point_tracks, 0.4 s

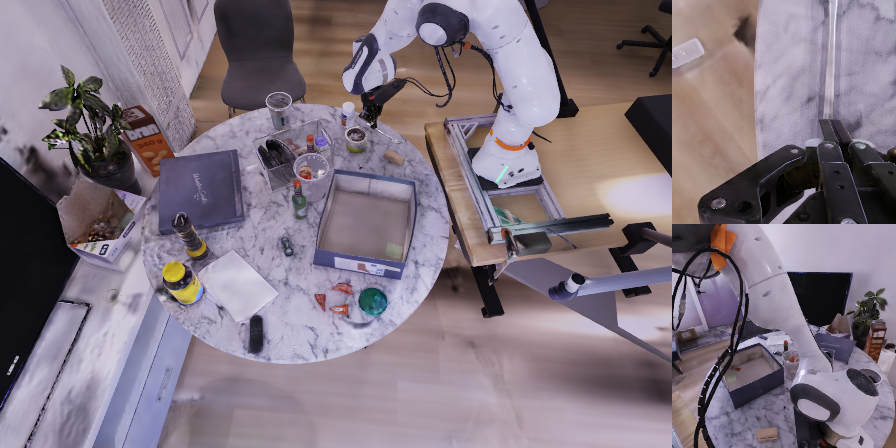R 149 -391 1563, 17 65 74, -66 63 -41, 5. Camera 1136, 0 -53 -85
0: (370.5, 98.4, 1.475)
1: (375.6, 123.7, 1.568)
2: (371.7, 127.0, 1.558)

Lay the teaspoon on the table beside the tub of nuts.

0: (370.8, 98.5, 1.474)
1: (375.8, 124.0, 1.567)
2: (372.1, 127.1, 1.557)
